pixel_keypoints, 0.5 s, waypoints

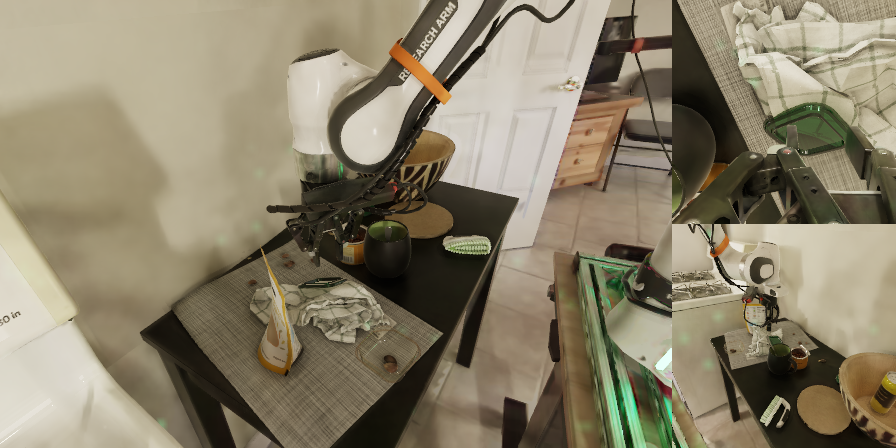R -15 60 680, 4 85 53, -93 23 -30, 42. Camera 542, -4 -84 -54

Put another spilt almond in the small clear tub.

R443455742461522710438526733
